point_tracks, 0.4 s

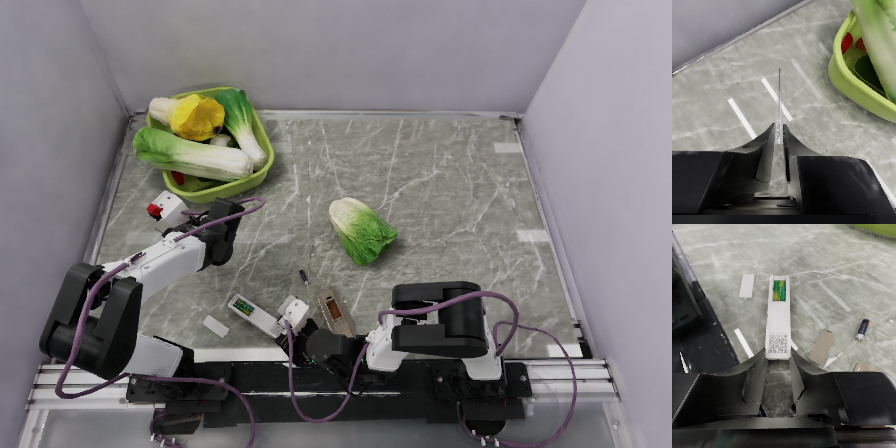R -118 236 964, -80 -27 54, 54 -71 45, 35. L -334 47 989, -70 -13 70, 55 -73 40, 14. Camera 969, 3 -51 -86
0: (325.1, 356.3, 0.899)
1: (274.0, 343.1, 0.951)
2: (288.9, 322.5, 0.976)
10: (213.3, 255.0, 0.905)
11: (191.4, 239.4, 0.996)
12: (180.9, 250.9, 0.982)

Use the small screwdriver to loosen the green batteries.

0: (325.1, 356.3, 0.899)
1: (275.7, 340.8, 0.954)
2: (287.4, 324.7, 0.973)
10: (204.3, 251.9, 0.850)
11: (196.2, 257.7, 0.958)
12: (189.9, 264.6, 0.949)
